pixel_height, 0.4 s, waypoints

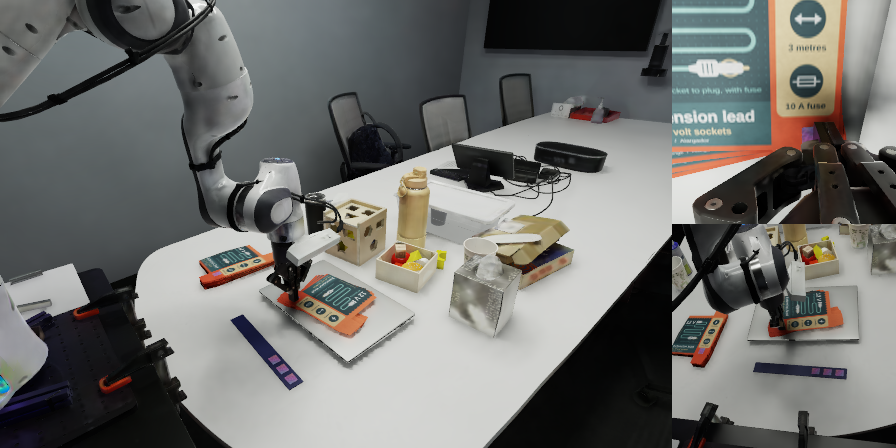R -115 584 796, 4 100 -2, -66 1 -75, 3. Camera 629, -1 44 90, 100 2 0

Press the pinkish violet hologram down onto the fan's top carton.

R295298036502500499501
